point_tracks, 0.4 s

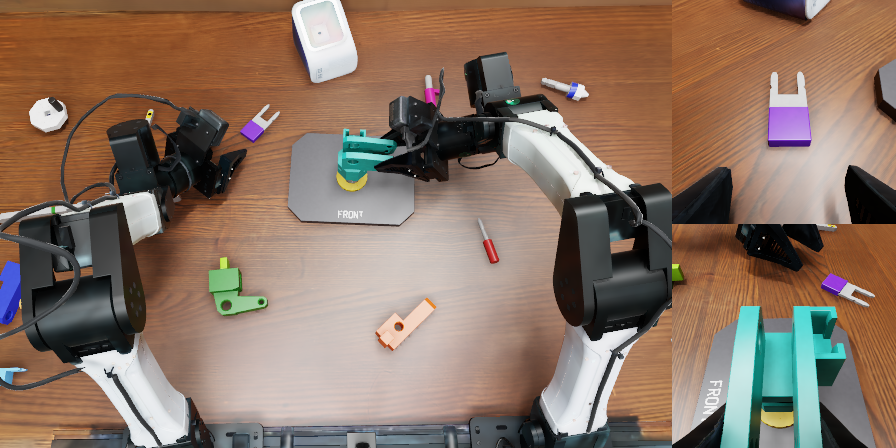R 73 -105 866, -86 13 49, 4 -95 32, 37. L -181 -131 944, 53 -48 69, 79 59 -20, 57. Camera 896, 0 -31 -95
0: (460.1, 138.8, 0.808)
1: (383.8, 171.9, 0.857)
2: (384.2, 138.4, 0.876)
10: (174.5, 175.8, 0.861)
11: (244.8, 158.2, 0.937)
12: (210.1, 132.2, 0.952)

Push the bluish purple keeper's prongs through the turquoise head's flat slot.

0: (460.1, 139.8, 0.811)
1: (384.3, 161.7, 0.867)
2: (384.5, 149.9, 0.874)
10: (174.6, 175.9, 0.861)
11: (244.6, 158.0, 0.937)
12: (210.4, 132.4, 0.952)
